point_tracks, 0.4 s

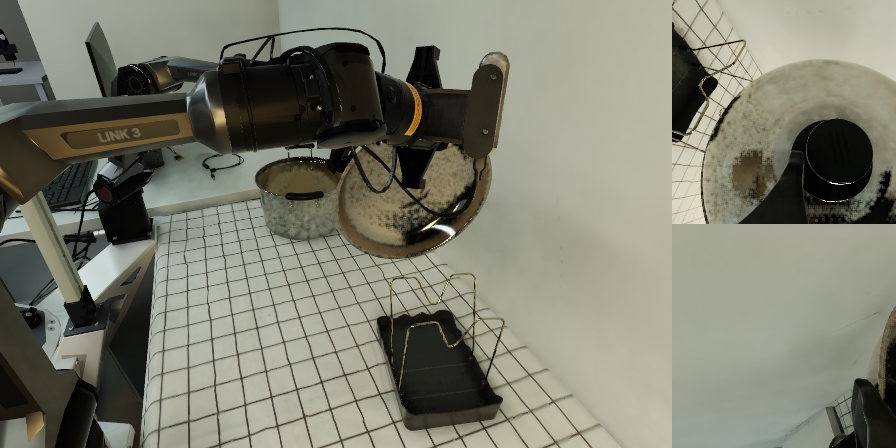R 132 -118 467, 58 -12 81, -7 98 20, 6. L 78 -100 566, 75 60 -30, 39 -75 -52, 69. Camera 534, 0 -84 -54
0: (400.7, 116.6, 0.371)
1: (446.1, 115.8, 0.465)
2: (443.4, 138.1, 0.470)
10: (328.3, 114.1, 0.602)
11: (403.6, 129.0, 0.543)
12: (375.2, 180.7, 0.590)

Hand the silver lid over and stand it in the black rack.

0: (400.7, 113.4, 0.369)
1: (444.7, 115.2, 0.465)
2: (441.5, 132.2, 0.469)
10: (325.1, 114.3, 0.608)
11: (399.0, 129.7, 0.548)
12: (371.6, 180.4, 0.598)
